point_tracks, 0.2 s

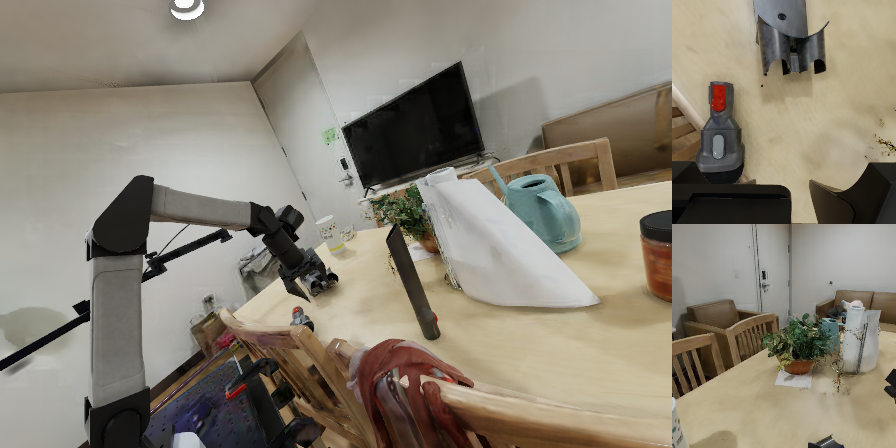R -49 179 666, 47 72 51, 79 -60 13, 64. Camera 394, -40 -89 -22
0: (292.9, 261.8, 0.605)
1: (305.1, 301.0, 0.660)
2: (330.2, 280.9, 0.671)

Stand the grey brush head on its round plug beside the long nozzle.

0: (285.8, 265.8, 0.614)
1: (292.2, 294.7, 0.698)
2: (317.6, 278.2, 0.706)
